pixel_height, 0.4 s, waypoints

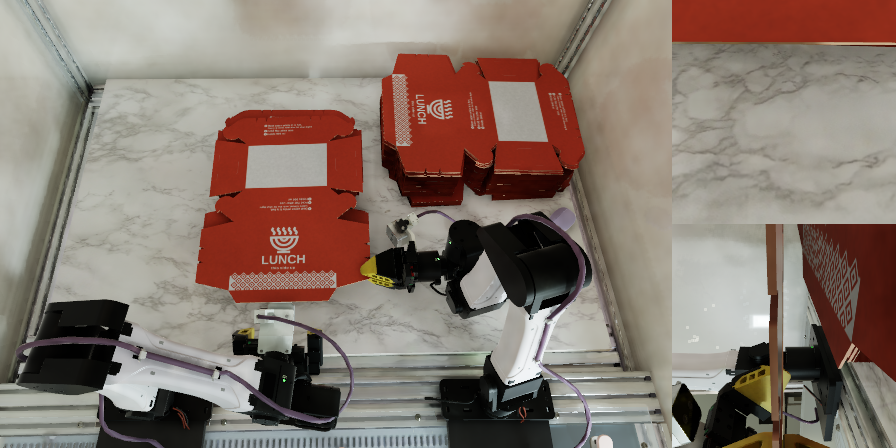R 70 861 350, -100 6 -6, 6 100 2, 1. L -83 871 234, 0 67 74, 100 0 1, 93. Camera 967, 1 89 46, 100 -2 0

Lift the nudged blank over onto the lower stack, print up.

R367272104497500499499 L281334096499499500500
